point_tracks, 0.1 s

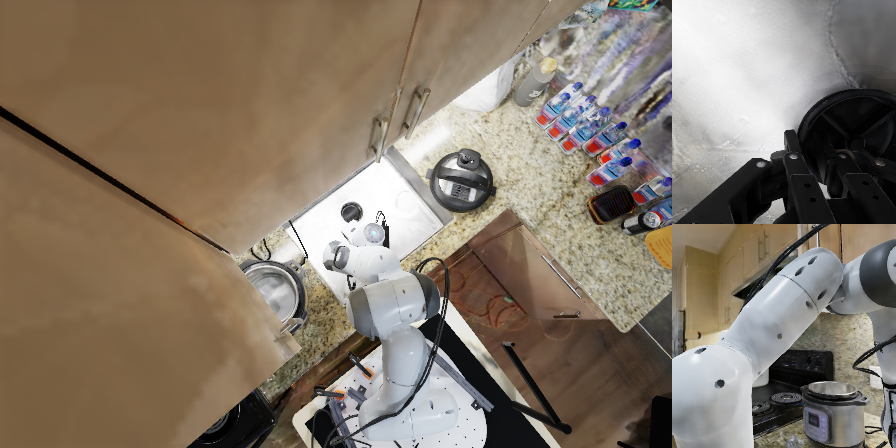R 71 107 1682, -13 21 97, -4 98 -22, 13. Camera 1690, 0 -22 -98
0: (360.1, 246.8, 1.566)
1: (354.5, 247.5, 1.686)
2: (354.3, 256.0, 1.679)

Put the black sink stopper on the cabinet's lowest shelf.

0: (360.8, 244.6, 1.499)
1: (355.8, 247.0, 1.618)
2: (355.6, 252.4, 1.614)
